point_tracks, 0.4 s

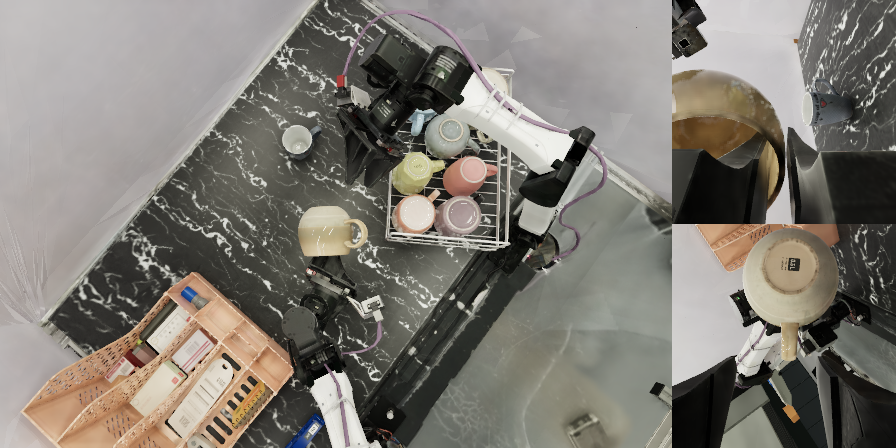R 40 -83 769, -62 66 42, 57 1 82, 59. L -5 38 864, 47 -85 25, 10 33 94, 8. Camera 1057, 0 -13 -99
0: (405.4, 124.9, 0.718)
1: (346.3, 174.6, 0.736)
2: (370.1, 178.9, 0.801)
10: (303.8, 297.2, 0.834)
11: (334.0, 245.1, 0.877)
12: (332.5, 241.1, 0.851)

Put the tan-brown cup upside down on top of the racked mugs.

0: (405.4, 124.9, 0.718)
1: (346.2, 174.5, 0.736)
2: (370.2, 178.9, 0.802)
10: (303.3, 297.1, 0.835)
11: (332.6, 244.2, 0.875)
12: (331.4, 241.2, 0.856)
